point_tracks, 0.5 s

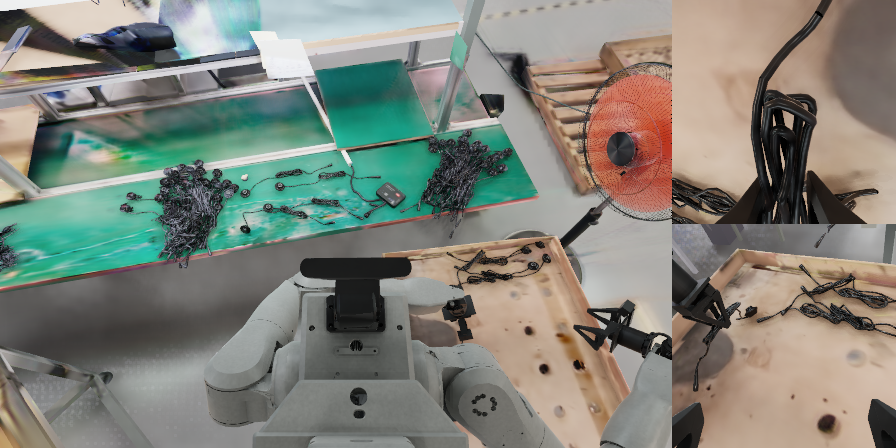R 730 282 1121, -63 -26 73, 76 -37 53, 89. L 429 311 1327, 35 42 84, -93 27 25, 23. Camera 1286, -3 -50 -87
0: (634.1, 339.6, 1.034)
1: (577.0, 329.6, 1.092)
2: (592.5, 310.7, 1.150)
10: (456.8, 305.2, 1.226)
11: (453.3, 314.9, 1.332)
12: (465.8, 312.2, 1.321)

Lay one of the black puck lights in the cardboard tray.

0: (634.1, 339.5, 1.034)
1: (577.0, 329.6, 1.092)
2: (592.5, 310.7, 1.150)
10: (454.9, 323.6, 1.263)
11: (454.9, 331.3, 1.365)
12: (460.6, 330.1, 1.361)
